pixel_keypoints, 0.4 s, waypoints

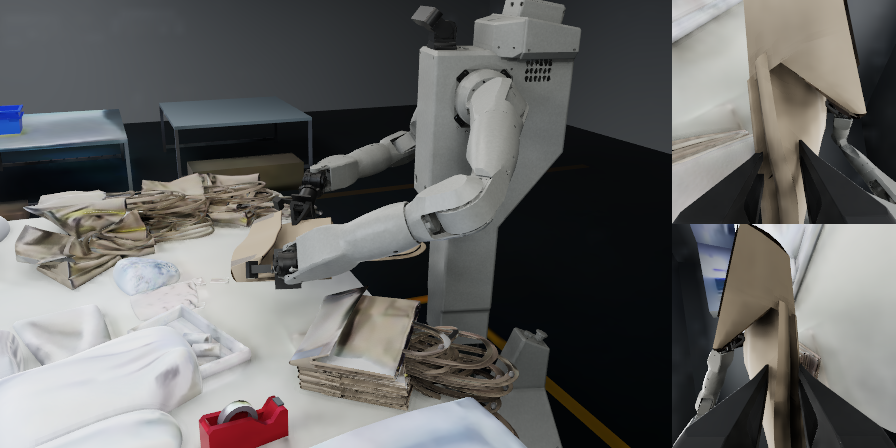R -126 7 2034, -27 73 -62, 14 67 73, 33. L -132 125 1718, -12 15 98, -5 -99 14, 36. Base. Head 0 52. Camera 960, 0 -94 -34

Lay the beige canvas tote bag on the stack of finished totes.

R471463499460500505461507494 L454563502450563500451574503 B501519485
